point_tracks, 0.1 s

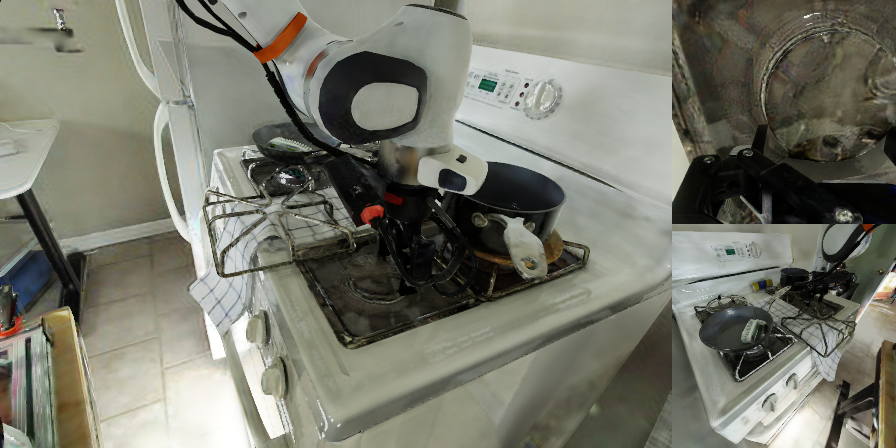R 89 76 540, -4 85 53, -25 -53 81, 88. Camera 348, 4 -85 -53
0: (406.1, 204.8, 0.476)
1: (408.9, 298.2, 0.496)
2: (381.9, 252.7, 0.584)

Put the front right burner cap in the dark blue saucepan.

0: (405.9, 204.8, 0.476)
1: (408.2, 297.2, 0.498)
2: (382.2, 253.4, 0.582)
